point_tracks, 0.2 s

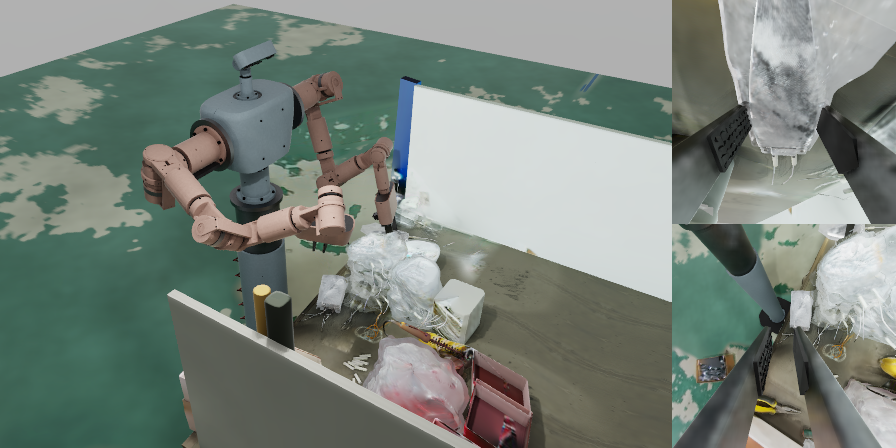R -46 63 1650, -10 40 91, 98 17 4, 20. L 209 38 2201, 20 84 50, 24 -54 81, 60. Camera 1294, 0 -83 -56
0: (323.0, 229.5, 1.541)
1: (312.4, 245.3, 1.649)
2: (326.4, 247.7, 1.650)
10: (387.1, 206.7, 2.141)
11: (393.8, 228.5, 2.233)
12: (390.4, 240.4, 2.168)

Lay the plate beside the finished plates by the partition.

0: (323.0, 229.5, 1.541)
1: (312.4, 245.4, 1.649)
2: (326.5, 247.8, 1.651)
10: (387.1, 206.7, 2.140)
11: (393.2, 231.0, 2.219)
12: (391.2, 237.8, 2.182)
